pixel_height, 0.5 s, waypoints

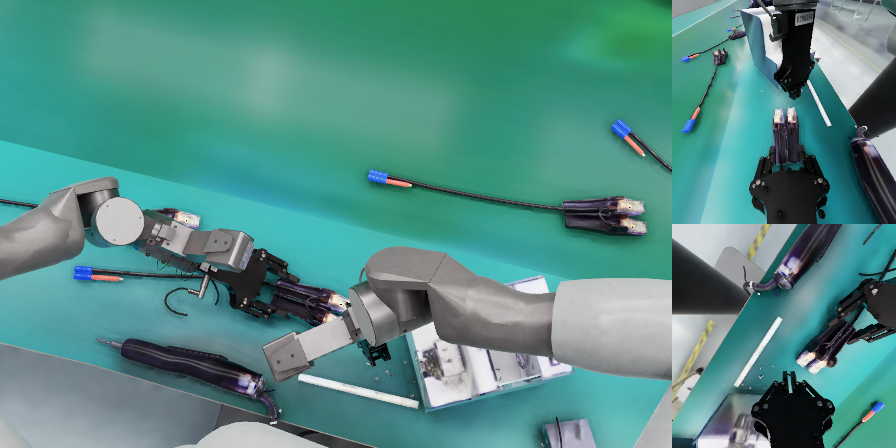R 36 1024 154, -10 100 -1, -36 -3 93, 5. L -75 1044 219, 79 54 -28, -33 0 -94, 45. Camera 1061, 0 95 30, 100 0 0

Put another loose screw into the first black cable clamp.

R353332043498538512497 L283295017500500500483
